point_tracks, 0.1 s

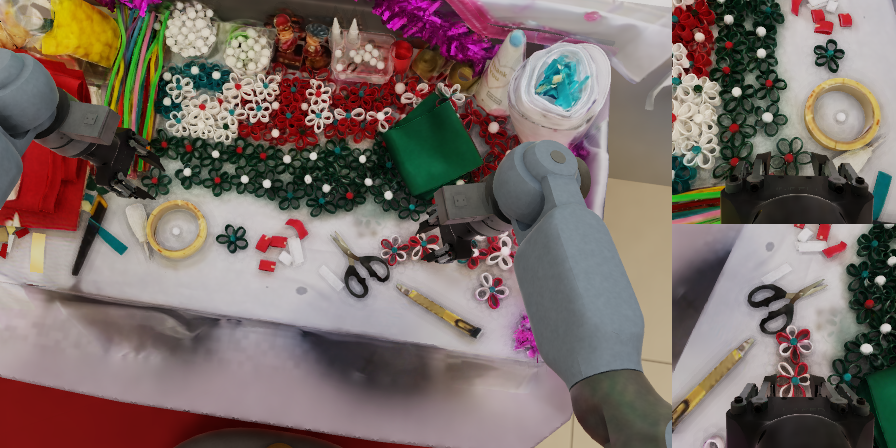R 136 35 1036, -33 28 90, -17 -96 24, 37. L -289 -66 1056, 33 31 89, -25 94 -23, 48. Camera 1029, 0 -24 -97
0: (461.2, 224.4, 0.928)
1: (426.5, 263.9, 1.029)
2: (419.1, 228.6, 1.042)
10: (107.6, 152.3, 0.949)
11: (148.8, 202.5, 1.048)
12: (162.2, 163.4, 1.064)

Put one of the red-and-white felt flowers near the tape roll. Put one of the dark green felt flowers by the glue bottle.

0: (462.4, 219.0, 0.903)
1: (425.9, 257.6, 1.005)
2: (419.2, 225.3, 1.017)
10: (102.0, 147.1, 0.926)
11: (145.5, 197.3, 1.026)
12: (158.1, 160.5, 1.040)
